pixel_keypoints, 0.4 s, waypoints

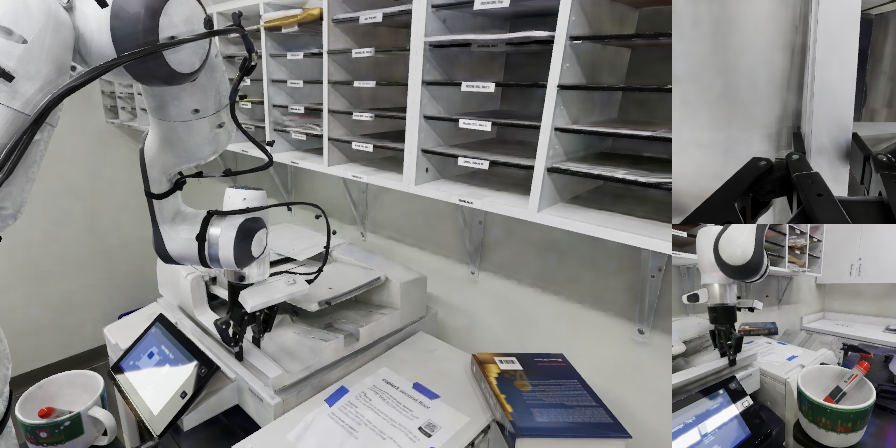R -182 263 924, -4 96 28, -73 16 -67, 37. Camera 595, -1 -95 -32

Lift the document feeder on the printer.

R416567490417648470408652496
